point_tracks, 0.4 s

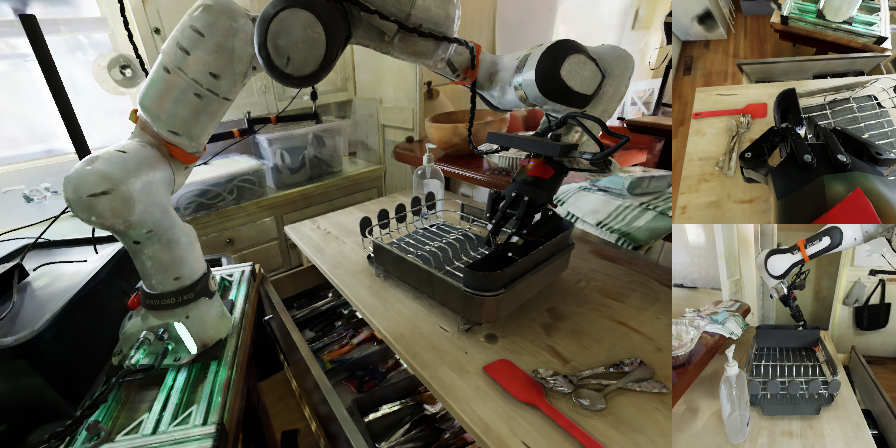R 291 36 592, -45 87 18, -37 -36 85, 28. Camera 494, -11 -90 -43
0: (534.8, 184.1, 0.571)
1: (508.6, 249.6, 0.571)
2: (487.3, 238.4, 0.613)

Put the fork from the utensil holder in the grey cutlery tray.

0: (533.7, 185.7, 0.571)
1: (501.2, 247.8, 0.584)
2: (492.5, 243.1, 0.602)
